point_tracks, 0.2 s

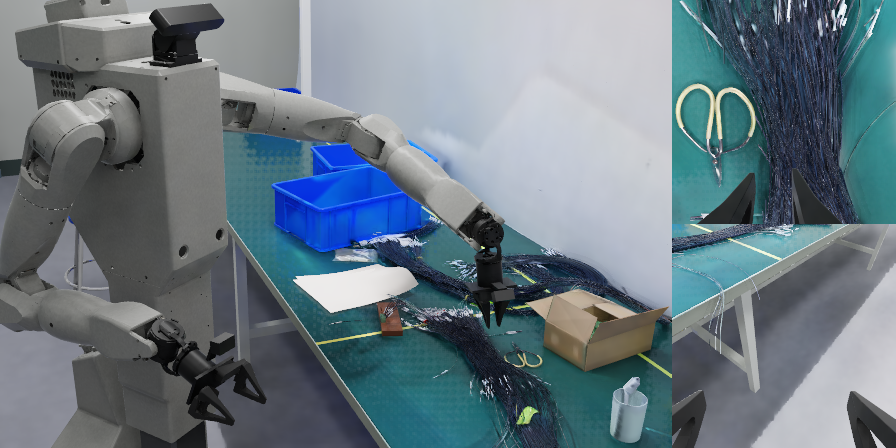R -164 333 1418, 78 52 -36, -54 26 -80, 89. L 355 222 1778, 10 98 19, -99 13 -10, 23. Base. Camera 915, 0 -94 -34
0: (197.6, 369.4, 1.461)
1: (263.6, 395.0, 1.462)
2: (225.4, 422.0, 1.374)
10: (489.4, 271.0, 1.754)
11: (483.9, 323.3, 1.776)
12: (502.1, 320.8, 1.780)
base: (0.000, 0.000, 0.000)

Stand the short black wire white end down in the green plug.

0: (197.6, 369.5, 1.461)
1: (263.6, 395.1, 1.462)
2: (225.3, 422.2, 1.375)
10: (477.0, 279.3, 1.776)
11: (469.8, 330.3, 1.801)
12: (487.4, 327.9, 1.807)
